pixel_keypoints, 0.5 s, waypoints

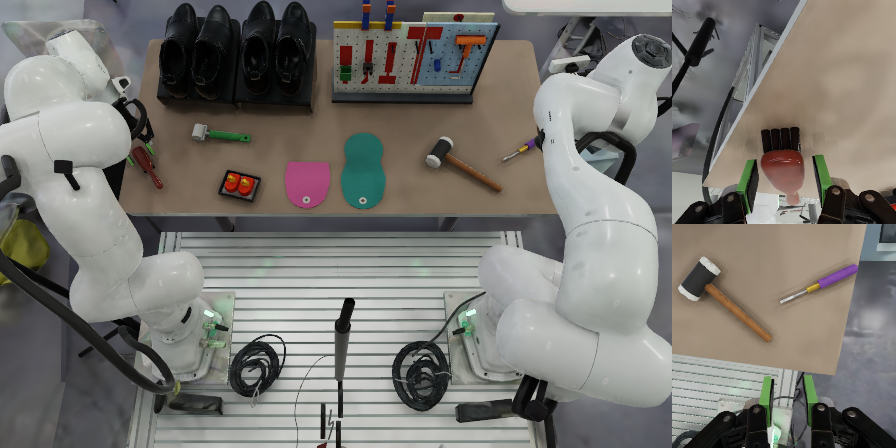R 483 -192 1082, -3 23 97, 98 -16 7, 25. L -533 -185 1323, 28 71 64, 83 -52 21, 49. Camera 1175, 0 -39 -92

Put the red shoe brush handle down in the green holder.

R742336500706374500723370500 L280340490309393487302398495
